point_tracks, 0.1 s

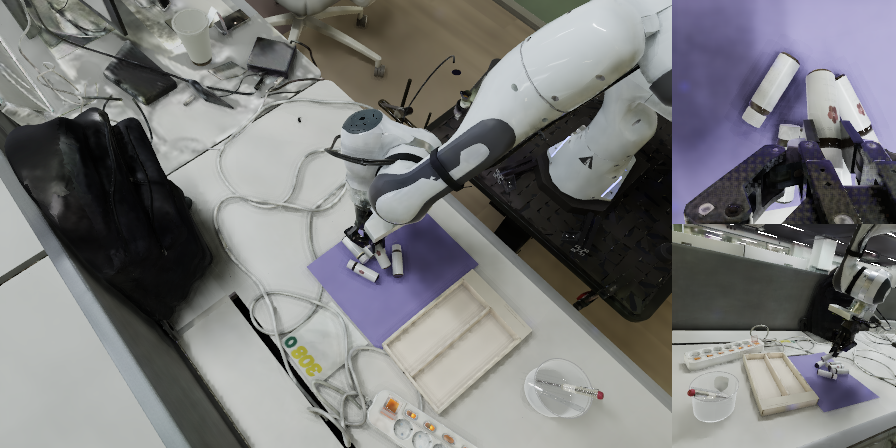R 90 47 1037, 14 65 75, -86 46 -24, 22. Camera 1041, 1 -44 -90
0: (372.1, 208.6, 0.947)
1: (384.4, 240.6, 1.042)
2: (368.5, 249.5, 1.032)

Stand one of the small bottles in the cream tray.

0: (373.5, 207.6, 0.943)
1: (382.0, 242.2, 1.034)
2: (374.4, 246.4, 1.030)
